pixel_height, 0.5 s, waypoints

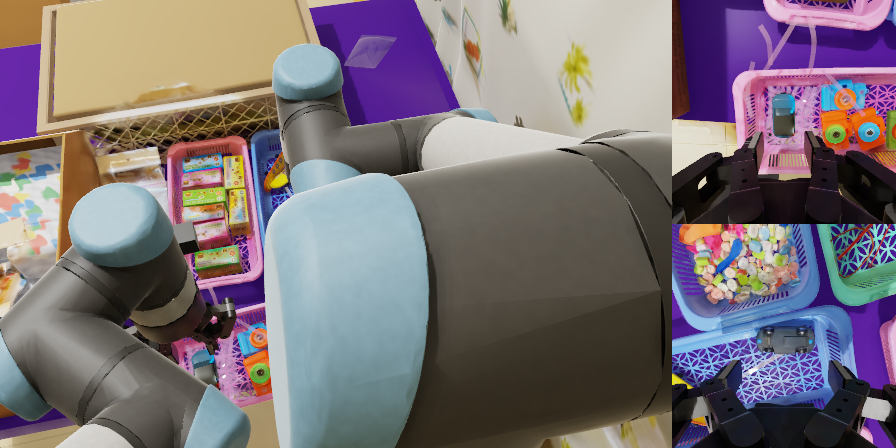R -31 739 485, 1 100 0, -6 0 -100, 77. L -182 701 265, 0 100 0, 96 0 28, 37. Camera 806, 0 84 54, 100 0 0

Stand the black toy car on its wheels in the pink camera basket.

R323224044500501501501 L191348106500500500501
